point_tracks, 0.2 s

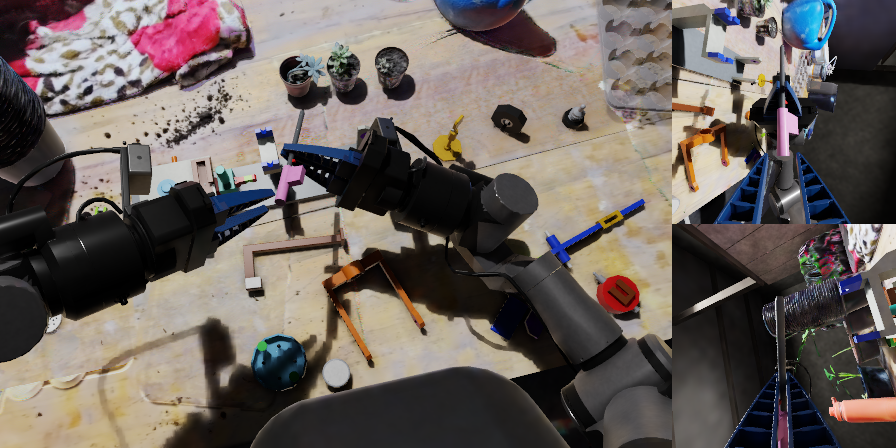R -55 -87 694, -93 -31 -18, -34 54 77, 6. L -85 -22 635, 75 -34 56, 32 -55 -77, 27. Camera 841, 0 -31 -95
0: (380.6, 185.2, 0.716)
1: (295.0, 146.7, 0.684)
2: (289.2, 160.3, 0.704)
10: (163.5, 243.2, 0.568)
11: (266.0, 192.6, 0.617)
12: (256.9, 216.6, 0.653)

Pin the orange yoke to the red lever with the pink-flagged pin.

0: (380.6, 185.4, 0.716)
1: (294.3, 148.6, 0.686)
2: (289.9, 158.8, 0.702)
10: (173.1, 237.7, 0.574)
11: (273.8, 187.9, 0.623)
12: (264.2, 212.0, 0.659)
